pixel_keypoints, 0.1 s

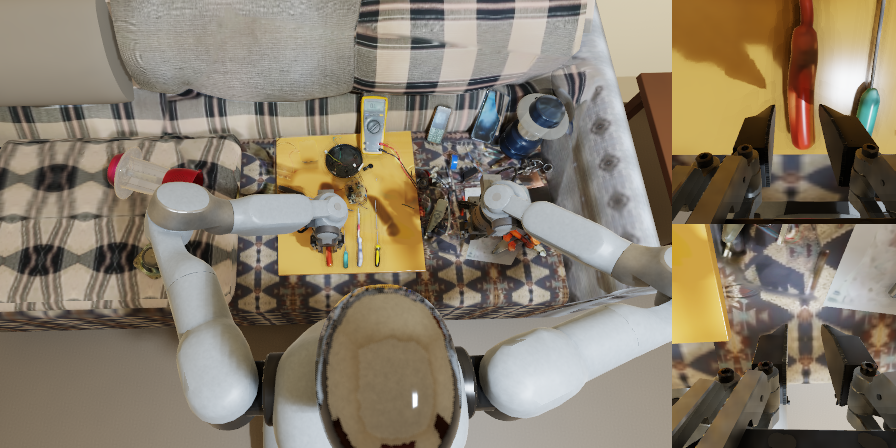R 362 39 1252, 1 29 96, 100 3 -2, 24. L -25 81 1341, 0 37 93, 100 -2 1, 31. Camera 1333, 0 -32 -95

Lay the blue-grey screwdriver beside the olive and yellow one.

R642502500621520500640521500 L490508475501530477480528478
